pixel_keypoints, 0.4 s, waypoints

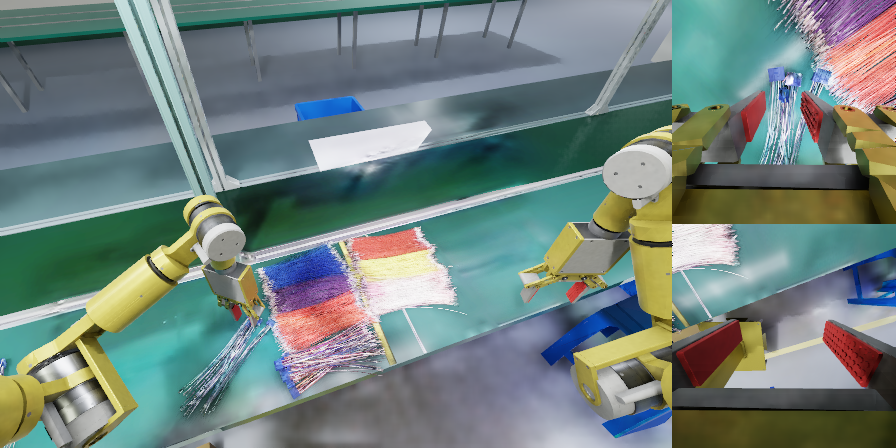R 432 153 655, 1 71 70, 100 0 -1, 83. L -221 229 785, 1 71 70, 94 23 -24, 39. Base. Camera 764, -1 -71 -71

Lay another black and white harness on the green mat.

R739556500684611500734611500 L401606515420650516404642512 B500500500
